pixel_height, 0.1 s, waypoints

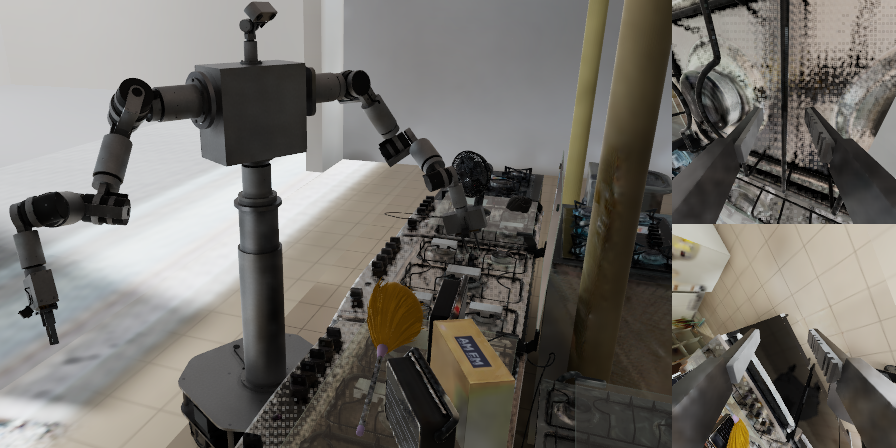R -640 704 1172, 27 89 -36, -54 46 71, 42. L 506 837 2029, 31 94 -11, -88 33 33, 36. Base. Head 34 46. Camera 870, 0 34 94, 100 0 0

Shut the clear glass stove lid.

R053339166500500500499 L473248037500499500499 B500500500 E499500
